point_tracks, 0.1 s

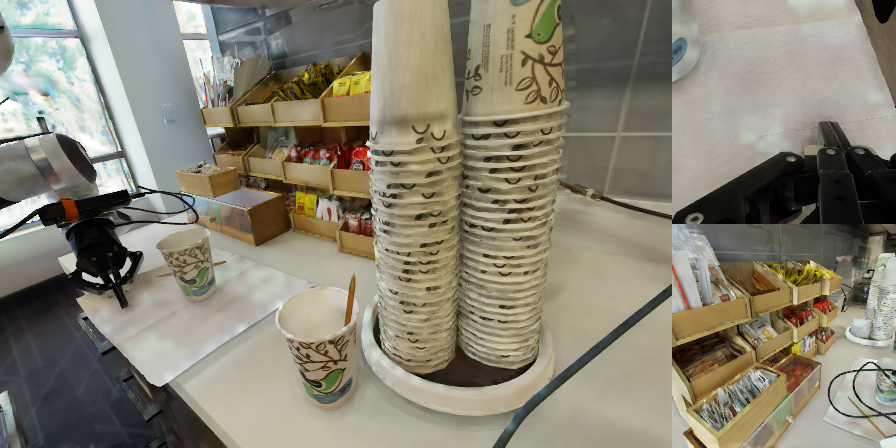R -391 140 600, 56 78 -27, -73 32 -60, 1. Camera 329, -12 -92 -39
0: (98.3, 248.1, 0.632)
1: (128.8, 298.1, 0.606)
2: (116.2, 303.3, 0.594)

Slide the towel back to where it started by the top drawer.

0: (101.3, 247.9, 0.639)
1: (131.6, 296.9, 0.612)
2: (119.5, 302.1, 0.600)
